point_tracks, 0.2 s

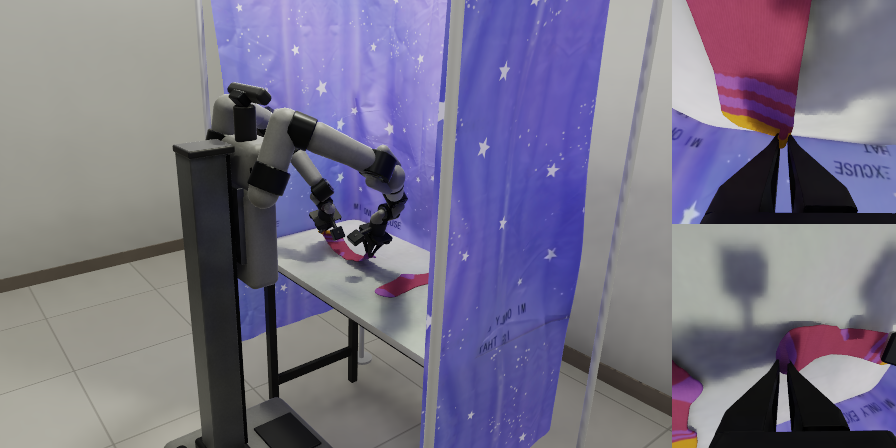R 113 99 1971, -19 82 54, -61 -53 59, 8. L -52 22 2175, -17 60 78, -86 31 -41, 8. Camera 823, 0 -94 -34
0: (378.1, 224.1, 1.907)
1: (372.7, 256.0, 1.963)
2: (367.2, 251.3, 1.979)
10: (326.9, 209.9, 2.081)
11: (318.6, 231.2, 2.170)
12: (325.3, 228.8, 2.181)

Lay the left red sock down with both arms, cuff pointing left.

0: (379.3, 227.1, 1.930)
1: (372.8, 258.1, 1.987)
2: (368.6, 255.0, 1.997)
10: (323.4, 214.2, 2.091)
11: (314.2, 235.1, 2.178)
12: (318.6, 233.3, 2.188)
